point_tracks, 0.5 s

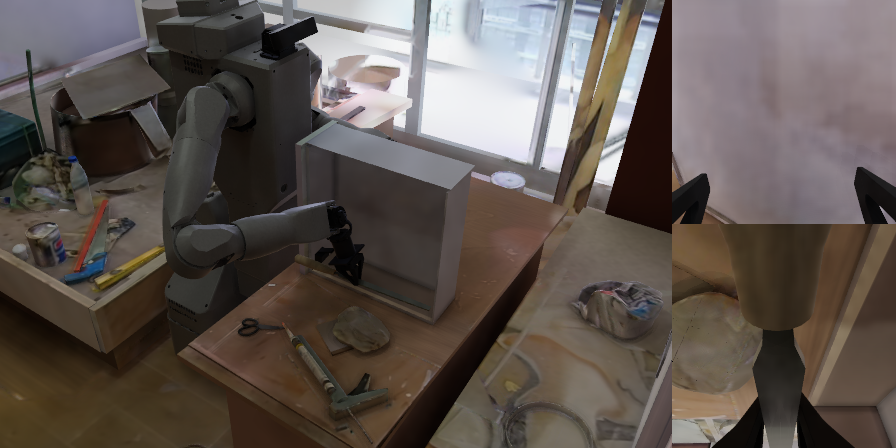R 59 162 1867, 33 86 39, 50 -50 70, 19. L 166 -112 2002, -10 60 -80, -99 -6 8, 89. Camera 1299, 0 -83 -56
0: (343.0, 244.6, 1.821)
1: (353.0, 283.8, 1.853)
2: (359.5, 276.1, 1.881)
10: (390.9, 167.6, 2.097)
11: (372.1, 187.0, 2.006)
12: (407.3, 188.9, 1.997)

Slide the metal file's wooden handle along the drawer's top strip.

0: (339.1, 266.1, 1.891)
1: (349.3, 301.7, 1.931)
2: (352.4, 297.8, 1.946)
10: (390.8, 167.6, 2.097)
11: (371.9, 187.0, 2.006)
12: (407.4, 188.9, 1.997)
